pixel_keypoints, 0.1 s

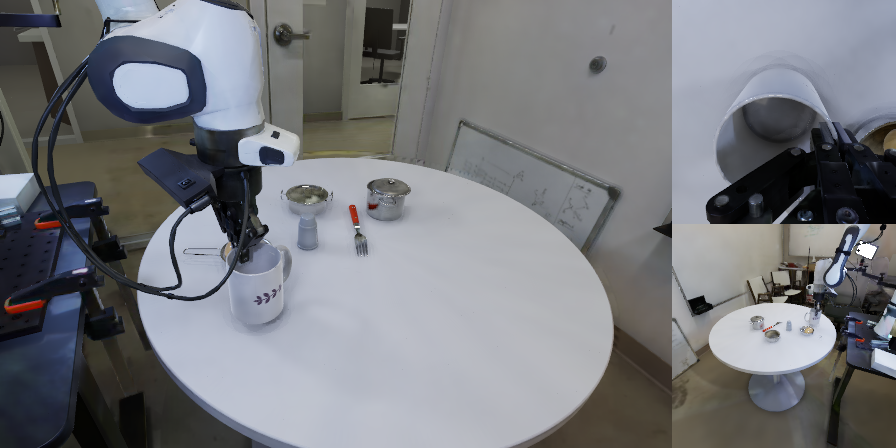R -147 49 586, -7 84 53, -68 -43 60, 5. Camera 455, 4 -85 -53

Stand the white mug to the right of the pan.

R398453497408560499401552494
